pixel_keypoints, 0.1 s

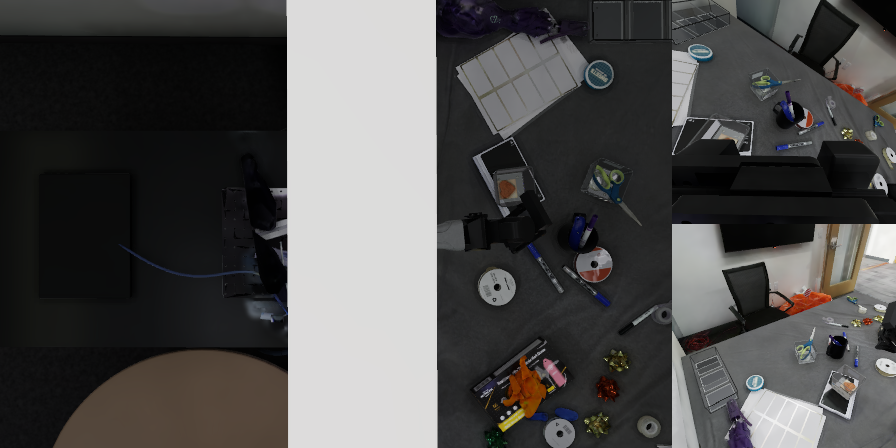R 463 27 1785, 77 -7 64, 37 86 -36, 37. Camera 2004, 0 0 -100

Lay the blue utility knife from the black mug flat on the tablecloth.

R685516516709498515722517511
